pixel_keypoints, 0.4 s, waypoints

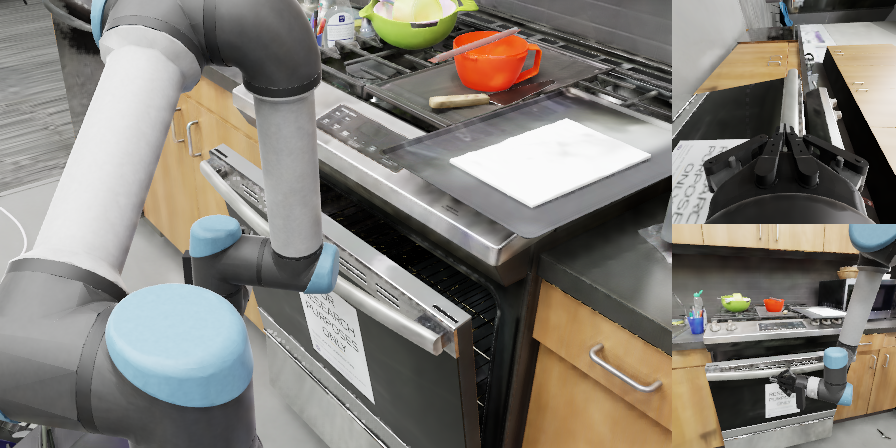R -166 27 1421, 6 -45 89, 0 -89 -45, 2. Camera 649, 0 -85 -52

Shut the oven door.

R399573500411530499410518501
